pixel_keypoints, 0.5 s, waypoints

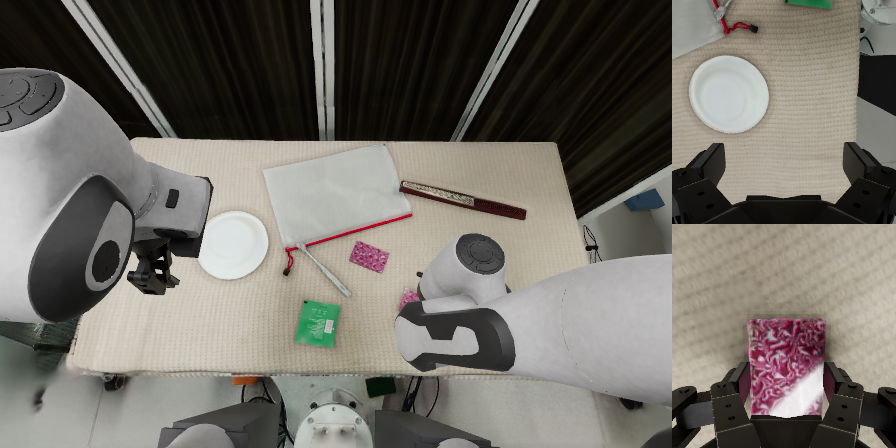R 191 182 815, -5 43 90, -37 83 -41, 54. L -235 41 543, -5 38 92, -6 92 -39, 85. Camera 835, 3 -39 -92

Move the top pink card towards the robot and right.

R600598502590593506579648497
